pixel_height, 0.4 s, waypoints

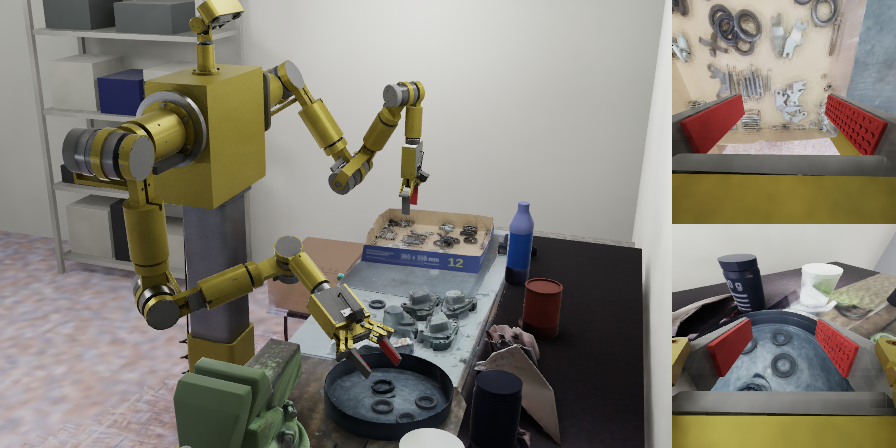R 91 784 1336, 56 43 -71, -78 0 -62, 68. L 216 747 2171, -1 100 1, -32 0 -95, 83. Camera 879, 0 34 94, 100 0 0

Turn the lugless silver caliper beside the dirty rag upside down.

R415345073525460528502
